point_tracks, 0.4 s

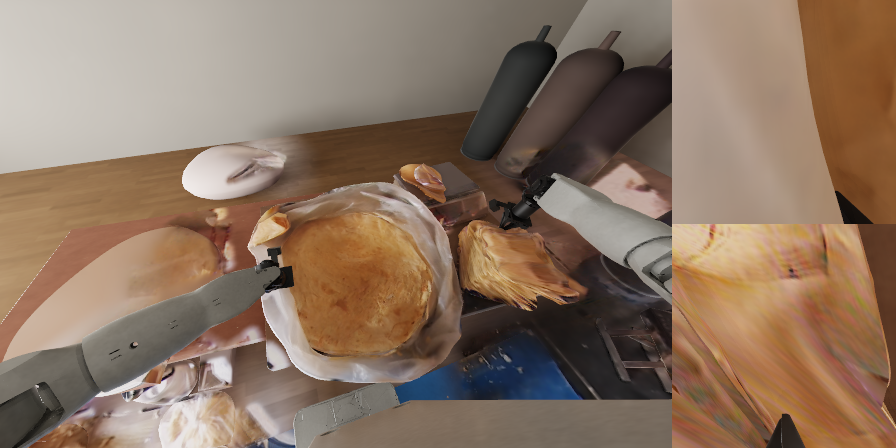R 664 18 846, -12 65 75, 37 -68 64, 0. L -194 201 759, -7 31 95, 98 -15 12, 47. Base. Head -15 50. Camera 770, 0 -64 -77
0: (526.6, 207.2, 0.756)
1: (503.1, 230.2, 0.840)
2: (502.4, 226.8, 0.853)
10: (274.9, 277.9, 0.646)
11: (291.1, 278.6, 0.764)
12: (272.2, 282.0, 0.755)
base: (0.000, 0.000, 0.000)
head: (-0.262, 0.873)

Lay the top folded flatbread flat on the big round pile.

0: (527.7, 206.5, 0.758)
1: (504.9, 230.4, 0.839)
2: (504.1, 227.0, 0.852)
10: (274.9, 277.8, 0.646)
11: (291.2, 278.5, 0.763)
12: (272.0, 282.0, 0.755)
